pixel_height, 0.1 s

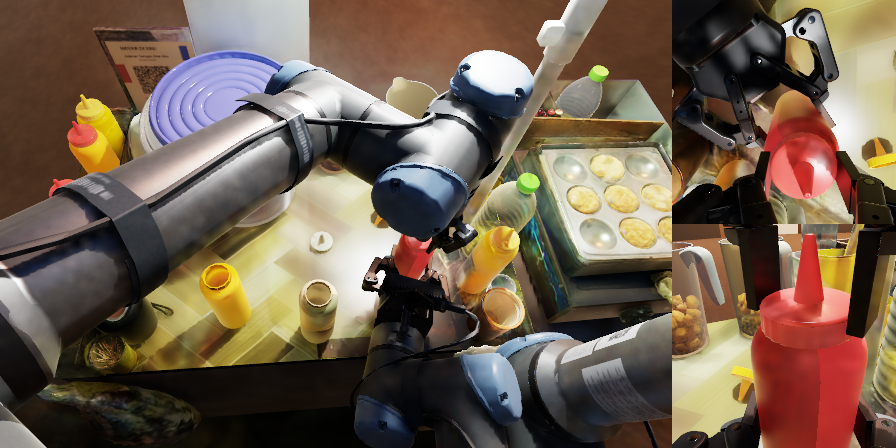R 164 662 324, 26 31 92, 96 0 -27, 58. L 164 583 322, -1 100 0, -65 0 76, 46. Camera 766, 4 86 50, 100 -5 0

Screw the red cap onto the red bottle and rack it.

R411256104500500500460 L421237180500500500460
